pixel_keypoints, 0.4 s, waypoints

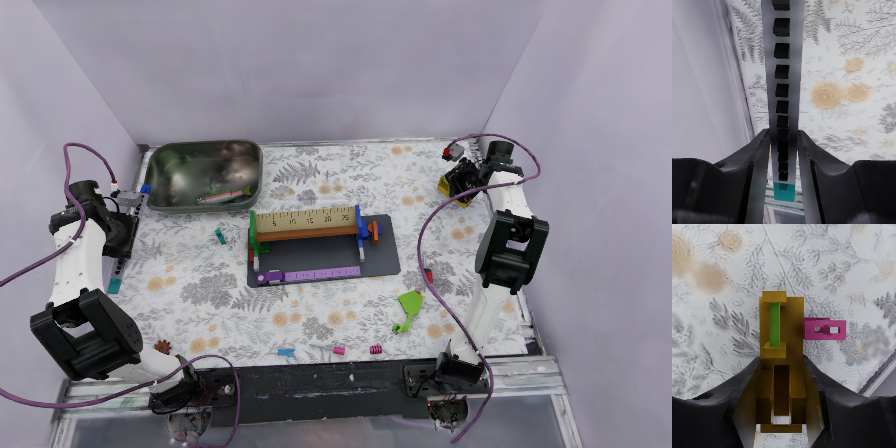R 356 -103 1085, -36 -10 93, 73 -65 20, 33. L -527 71 899, -21 18 96, 97 15 19, 22. Camera 966, 1 -48 -88

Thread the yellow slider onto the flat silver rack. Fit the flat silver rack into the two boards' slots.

R648479475611483472615476467 L286517489304521488297516492
